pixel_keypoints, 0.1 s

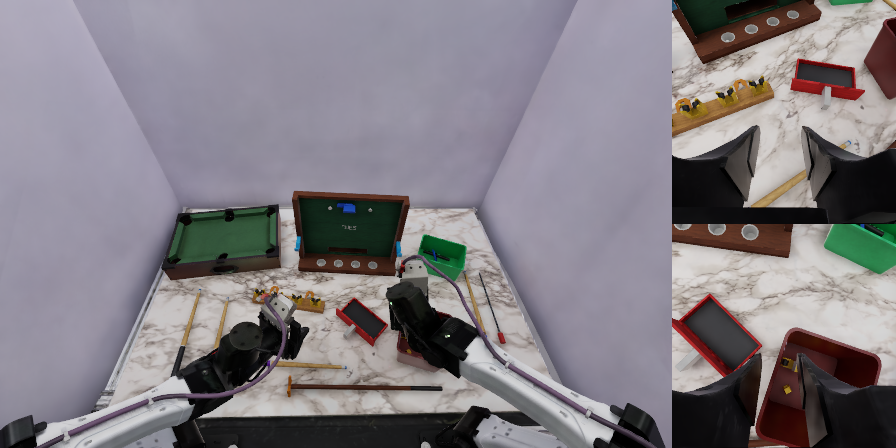R 171 212 765, 3 -19 98, 99 -10 -5, 38. L -93 242 738, 55 -36 76, 83 37 -42, 41. Camera 840, 1 -68 -73

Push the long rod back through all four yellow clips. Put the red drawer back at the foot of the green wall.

R596662479567623478588619484 L440700513488659496466635503
